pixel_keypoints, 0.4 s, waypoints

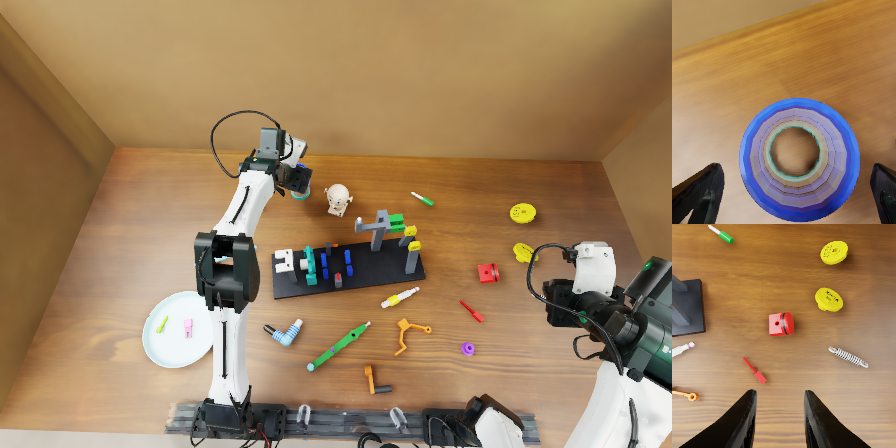R 387 113 609, 8 -15 99, 100 3 -7, 28. L -117 -137 979, 21 -10 97, 93 33 -17, 81. Camera 895, 0 -49 -87

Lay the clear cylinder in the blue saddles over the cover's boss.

R764638500702595500734596500 L446424522476434519447420519
